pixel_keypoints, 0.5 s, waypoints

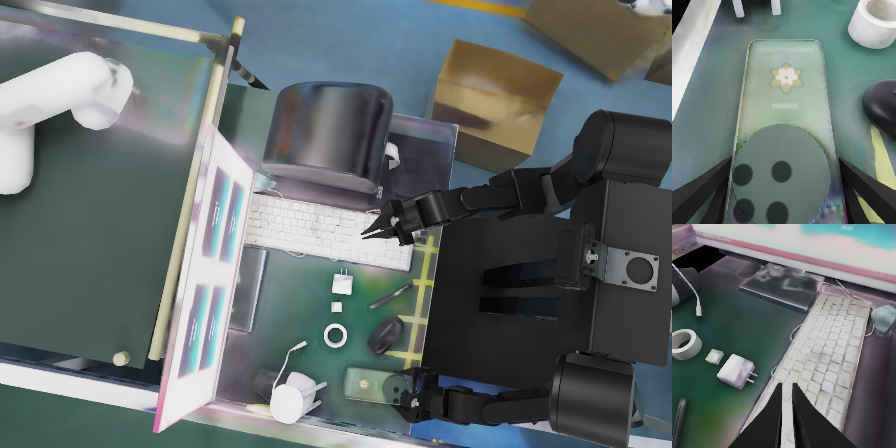R 69 24 1121, -83 33 45, -30 -94 14, 7. L 146 393 1201, -76 0 66, 13 -98 14, 75. Camera 1260, 1 -15 -99

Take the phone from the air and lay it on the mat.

R578490500533527499528506500 L605762501563728499560761504
